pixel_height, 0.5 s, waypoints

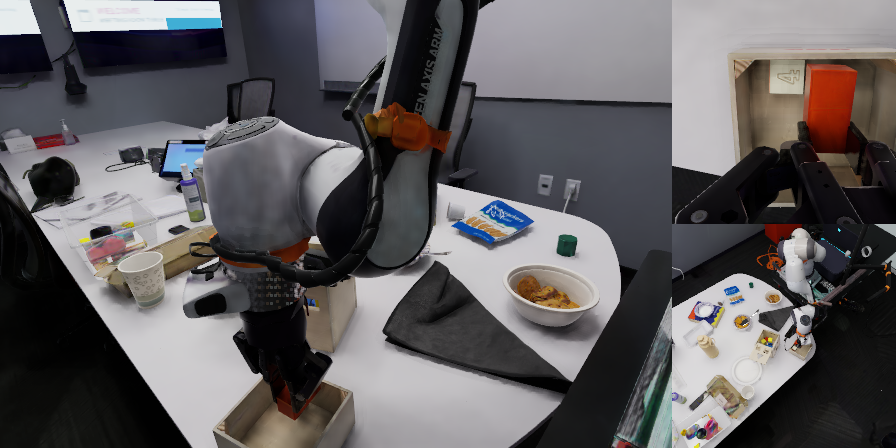R -94 403 352, 0 100 2, 85 1 -53, 29. Camera 483, -3 42 91, 100 8 0

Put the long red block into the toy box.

R291323170499493497471
